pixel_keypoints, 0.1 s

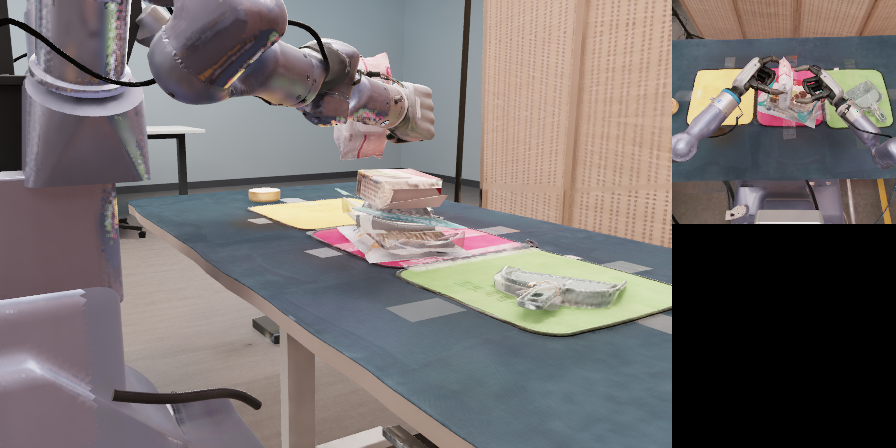R 68 -191 969, -46 -53 71, 87 -10 49, 97, tips -44 66 134, -52 153 134, -60 80 103, -62 71 73, -74 69 56. L 45 -241 1001, 49 18 -85, 87 -10 48, 78, tips 3 71 138, 16 138 151, 30 78 108, 41 74 87, 54 72 71. Camera 246, 0 -98 -20

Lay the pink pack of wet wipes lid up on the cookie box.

R579375512506327510570327512t500500500i500500500m500500500 L492286500540284489514282511t500499500i500501500r500500500
